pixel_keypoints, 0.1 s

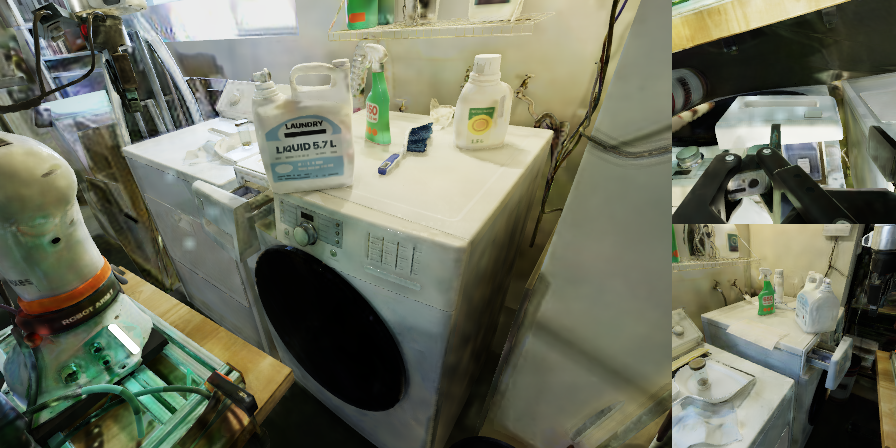R -427 -241 686, 14 90 41, -63 -24 74, 65. Camera 413, -8 -84 -53

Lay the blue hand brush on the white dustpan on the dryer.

R320211560343302572334304545
